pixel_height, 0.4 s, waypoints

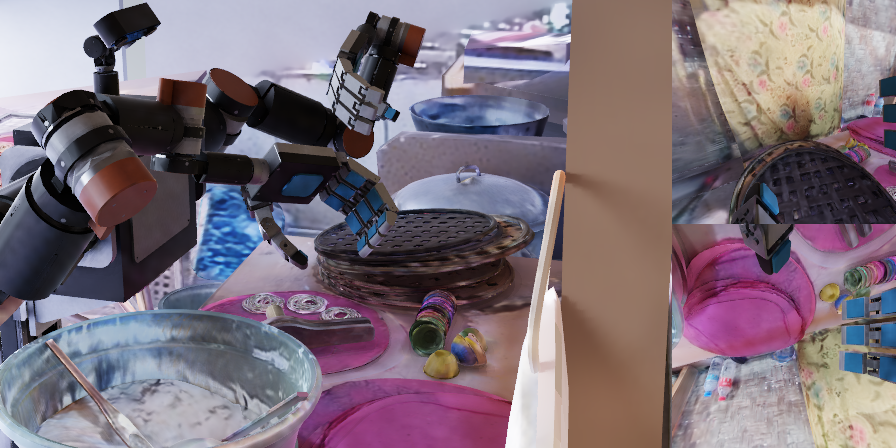R -13 588 1634, 37 70 -61, -93 24 -28, 81, tips -101 -51 144, -126 -150 145, -98 -167 142, -69 -181 139. L 108 493 2223, 90 35 -25, -14 -32 -94, 144, tips -105 36 147, -157 205 127, -127 221 126, -95 235 127. Camera 825, 0 32 95, 100 0 0

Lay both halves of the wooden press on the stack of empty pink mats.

R319276177497454510501t500500500i500500500m500500500r500500500
